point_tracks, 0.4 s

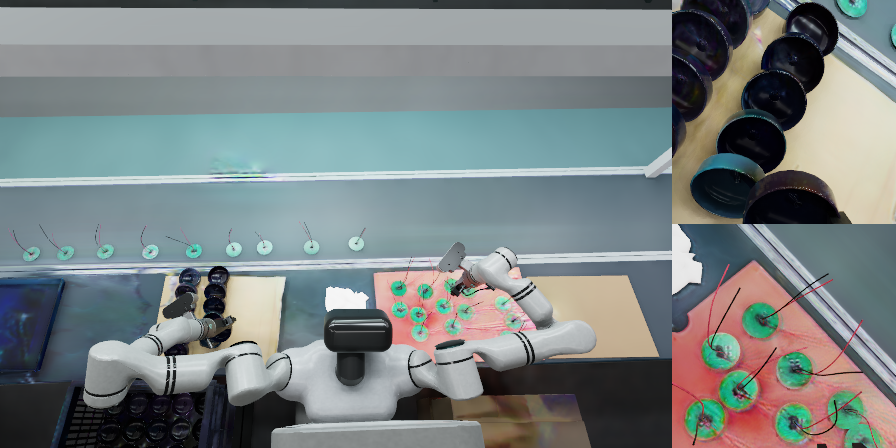R 385 199 1201, -1 33 95, 64 -72 26, 24. L -343 324 1199, 18 20 96, 83 -56 -4, 1. Camera 1338, 1 -46 -89
0: (469.7, 279.3, 1.087)
1: (452.8, 291.6, 1.195)
2: (460.5, 281.0, 1.206)
10: (209.6, 328.1, 1.084)
11: (231.2, 323.8, 1.199)
12: (225.7, 327.5, 1.200)

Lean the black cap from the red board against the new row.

0: (469.6, 279.2, 1.087)
1: (452.8, 291.5, 1.195)
2: (460.5, 280.9, 1.206)
10: (194.1, 363.6, 1.045)
11: (217.8, 352.8, 1.162)
12: (212.4, 355.8, 1.163)
